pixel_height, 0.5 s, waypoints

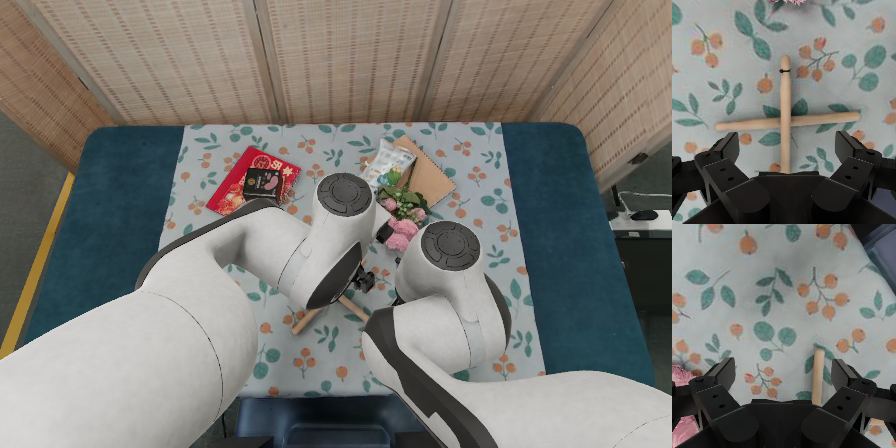R 131 745 154, 0 100 0, -65 0 -76, 85. L 3 737 218, -1 100 0, 71 0 -70, 85. Camera 878, -1 92 40, 100 1 0

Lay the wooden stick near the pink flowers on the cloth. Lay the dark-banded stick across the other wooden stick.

R406302133500500500501 L342269140501500500501
